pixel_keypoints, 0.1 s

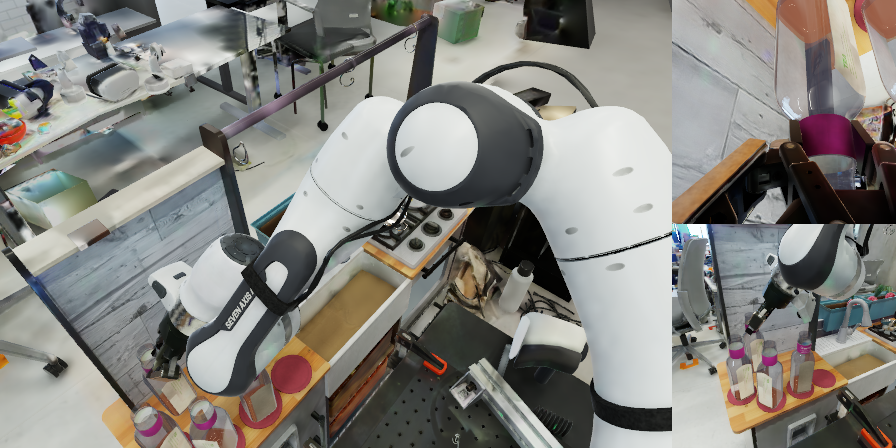R -323 250 788, -58 63 52, 15 71 -69, 39. Camera 919, 0 -71 -71

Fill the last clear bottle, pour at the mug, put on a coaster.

R349653491324696476323711510
